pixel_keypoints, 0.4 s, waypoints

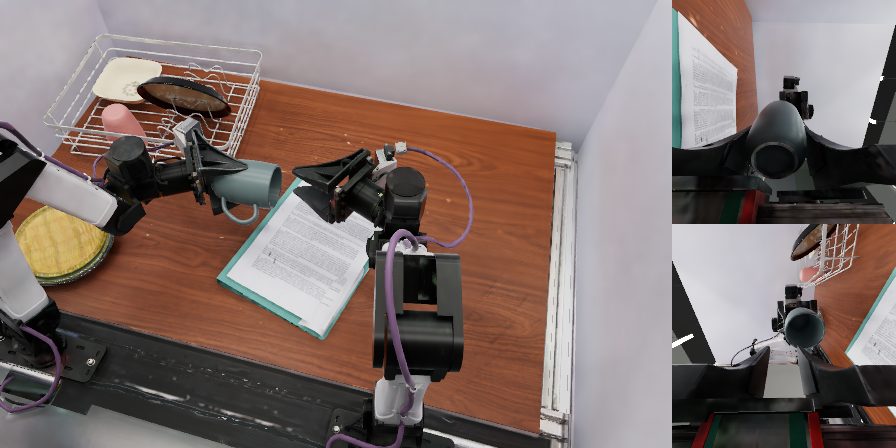R -54 -72 931, -77 -51 37, -1 59 81, 43. L -164 -78 989, 96 -21 16, 0 -58 -81, 73. Camera 945, 0 -58 -82

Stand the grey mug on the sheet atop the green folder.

R496478513441403512444444515 L340455500406420517410448484
